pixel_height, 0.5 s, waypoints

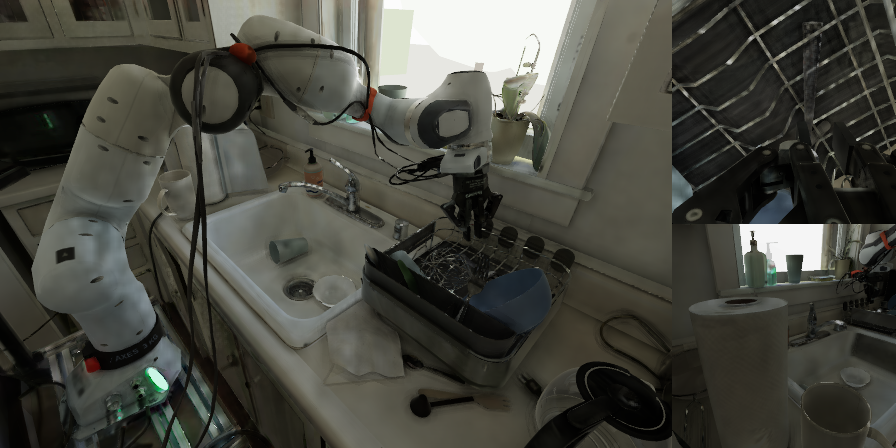R 313 428 625, 18 97 -16, 97 -15 18, 20. Camera 577, 0 54 84, 100 1 0

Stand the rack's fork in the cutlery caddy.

R473263072500500500500
